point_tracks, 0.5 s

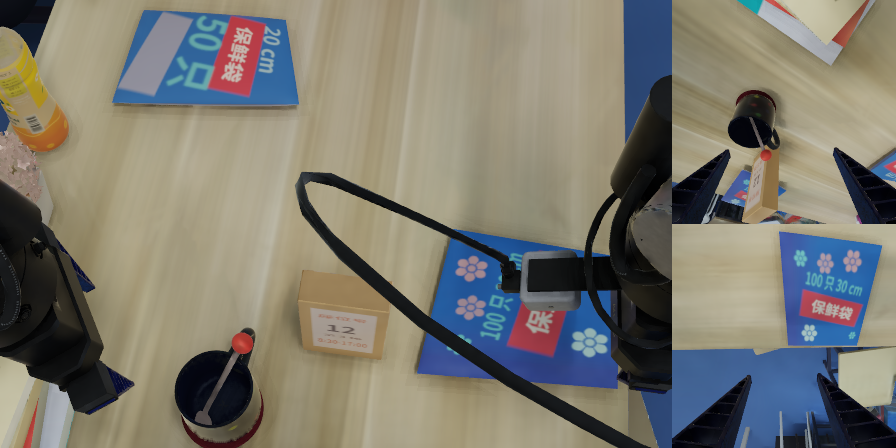R 254 101 707, 0 45 89, 14 -89 44, 68. L -212 101 728, 15 36 92, -45 -80 39, 103. Camera 884, 0 -44 -90
0: (672.9, 286.5, 0.599)
1: (623.1, 385.8, 0.687)
2: (621.4, 291.9, 0.726)
10: (38.1, 298.4, 0.617)
11: (81.3, 279.3, 0.752)
12: (127.0, 394.4, 0.704)

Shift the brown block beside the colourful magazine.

0: (676.1, 288.1, 0.599)
1: (625.5, 388.1, 0.686)
2: (623.7, 292.3, 0.726)
10: (50.9, 295.1, 0.618)
11: (97.7, 291.2, 0.746)
12: (129.4, 376.1, 0.711)
